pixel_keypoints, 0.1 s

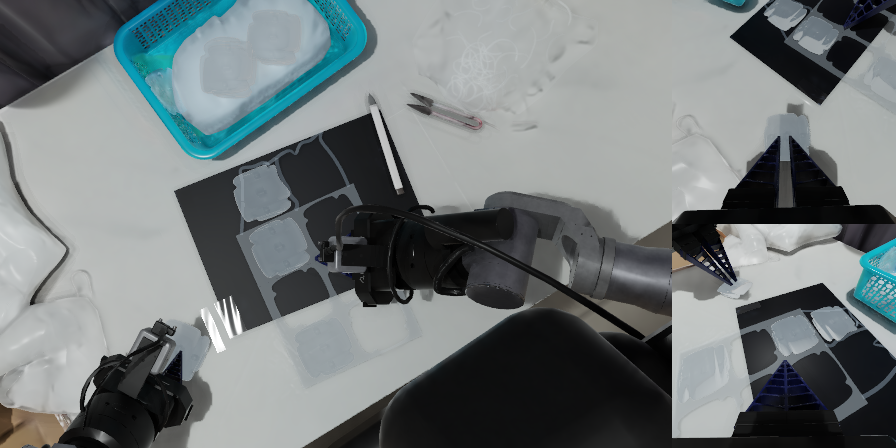R -19 45 1230, -78 8 62, -2 -100 10, 0. L -214 169 1216, 25 -44 86, 90 44 -4, 15. Camera 1243, 0 -9 -100

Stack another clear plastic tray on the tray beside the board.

R559543500486562500485540500 L298776500352702500325683500
